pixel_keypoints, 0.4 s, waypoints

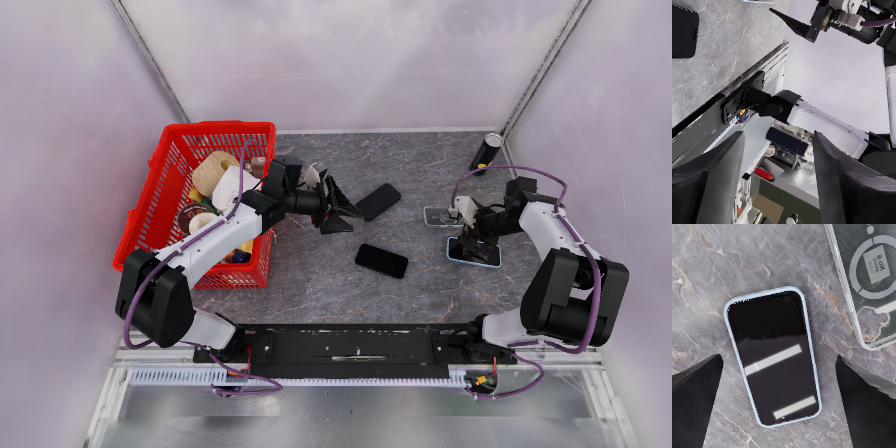R 369 42 856, -40 19 90, 39 -85 36, 83. L 40 -11 726, 91 8 42, 38 -57 -73, 48. Camera 851, -3 -49 -87

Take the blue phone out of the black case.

R650498501605518518631479502 L467485491524482477510510487
